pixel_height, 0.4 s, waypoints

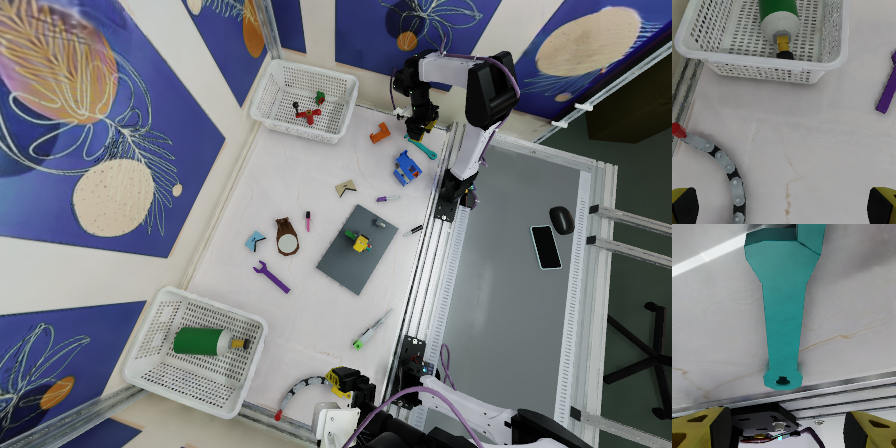R 314 784 516, 36 88 -32, 68 -1 73, 44. L -21 557 -228, -75 64 13, 17 0 99, 70. Camera 847, -1 97 23, 100 1 0

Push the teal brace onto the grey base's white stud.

R425143033499501500499 L327397290500500500501
